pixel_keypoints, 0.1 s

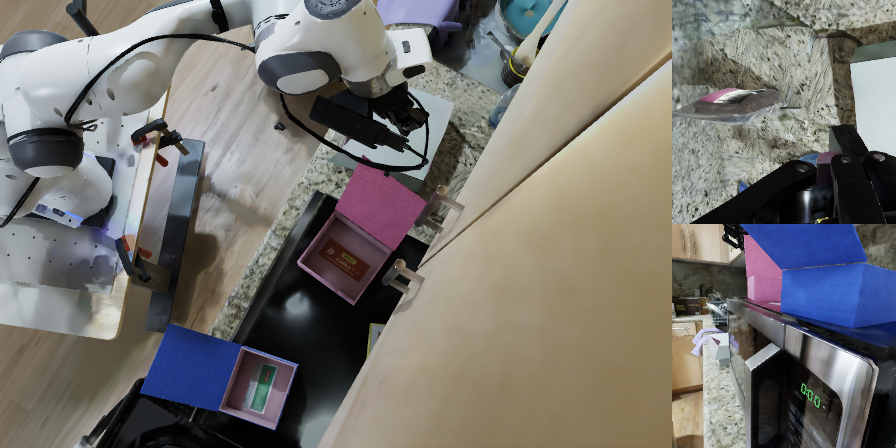R 116 -160 1125, 36 35 87, -75 -44 49, 0. Camera 1517, 0 -17 -99

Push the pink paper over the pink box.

R550334459579400458566391462
